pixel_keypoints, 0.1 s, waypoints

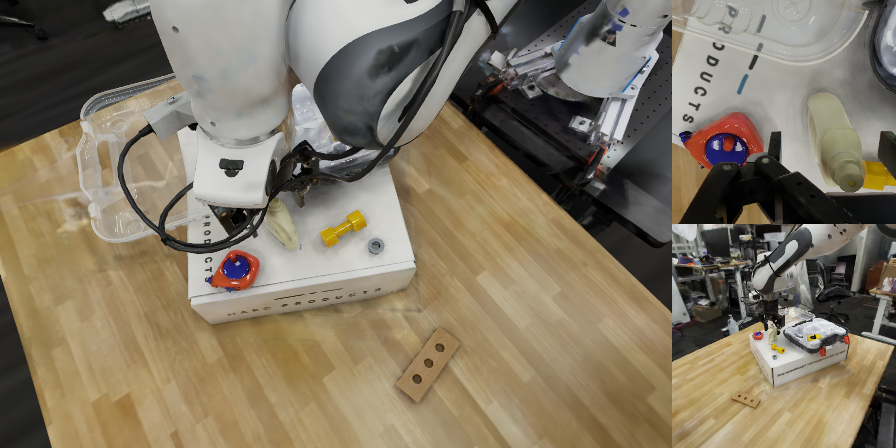R -83 -11 548, 0 46 89, 79 -55 28, 69. Camera 650, 0 -45 -89

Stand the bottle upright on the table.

R427407497413512496469457499
